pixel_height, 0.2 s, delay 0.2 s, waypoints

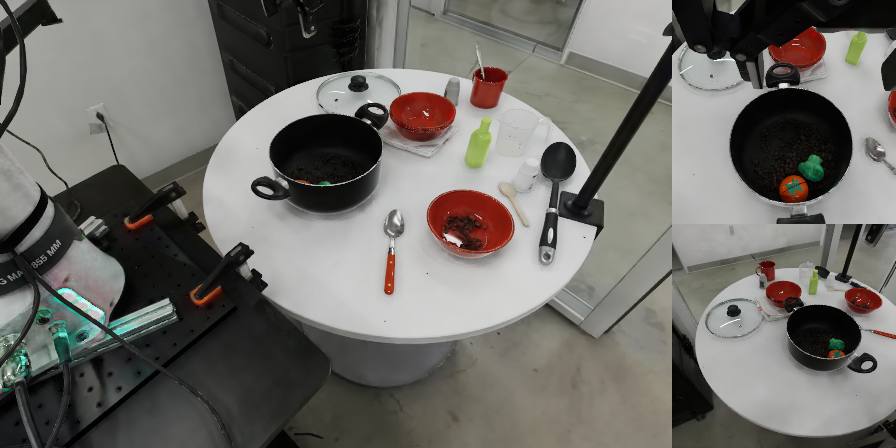R -78 244 607, 8 99 14, 67 5 -74, 88. Camera 625, -3 76 65, 100 4 0

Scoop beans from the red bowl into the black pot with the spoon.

R346080312487481496500
